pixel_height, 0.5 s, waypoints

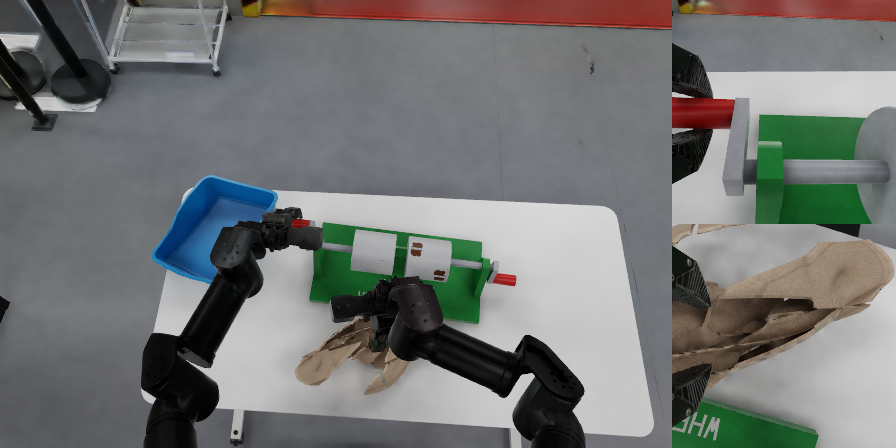R 50 1281 358, -21 98 -5, -17 1 99, 52. L -122 1261 635, 28 81 52, -10 56 -82, 27. Camera 1354, -2 89 45, 100 2 0

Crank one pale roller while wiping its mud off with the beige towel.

R371336067498500499462 L297241051498500501473
